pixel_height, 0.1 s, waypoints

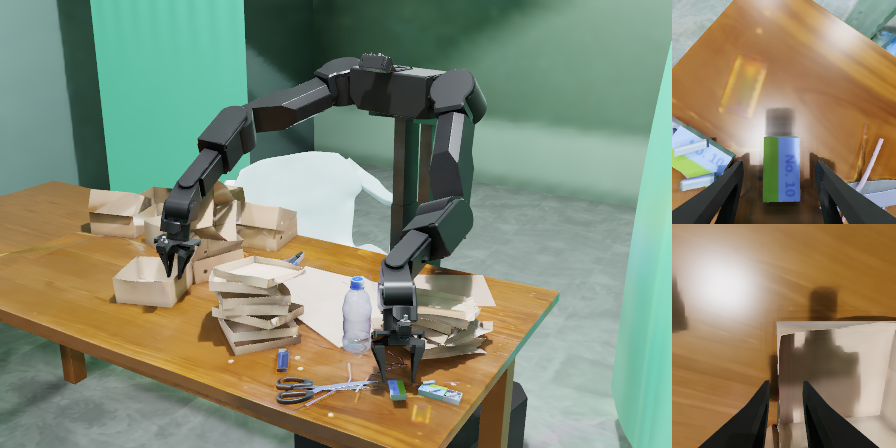R -405 768 1741, -13 98 -14, -97 -10 20, 25. L 124 804 1313, 0 85 -52, -100 -3 -6, 55. Camera 843, 0 34 94, 100 0 0

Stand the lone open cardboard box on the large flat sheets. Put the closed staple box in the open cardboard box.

R175279064501500500501 L397384022502500500502
